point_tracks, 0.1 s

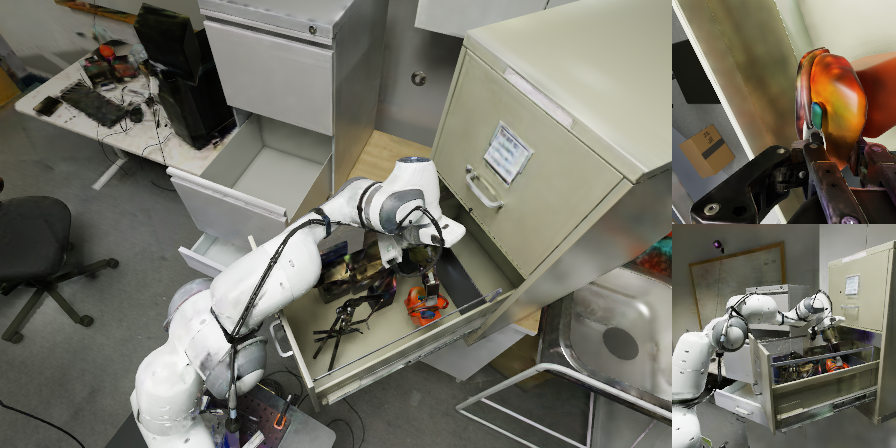R 227 181 879, 21 89 41, 2 -42 91, 13. Camera 1117, 0 -57 -82
0: (424.4, 256.3, 0.831)
1: (431.4, 302.9, 0.865)
2: (428.5, 294.7, 0.894)

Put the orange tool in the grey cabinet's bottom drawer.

0: (424.6, 242.9, 0.757)
1: (435.2, 291.0, 0.799)
2: (433.2, 285.5, 0.817)
